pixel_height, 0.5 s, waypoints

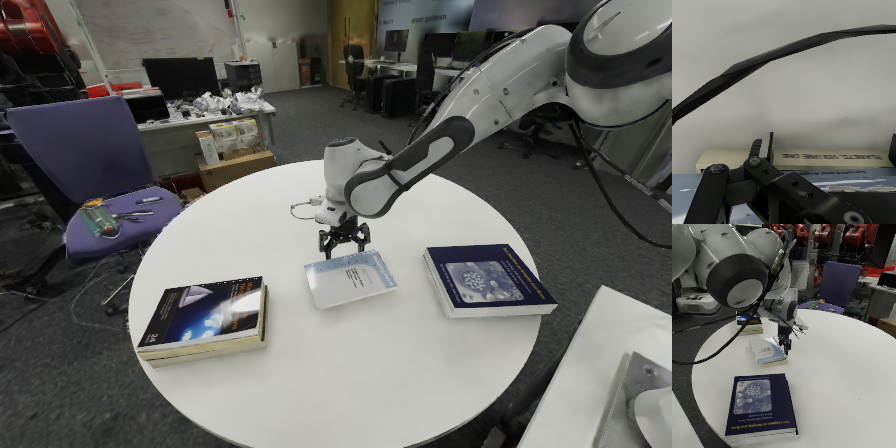R 9 551 574, 1 100 -4, 97 0 24, 87. Camera 562, -2 60 80, 100 3 0

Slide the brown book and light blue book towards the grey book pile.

R356275014497523499501
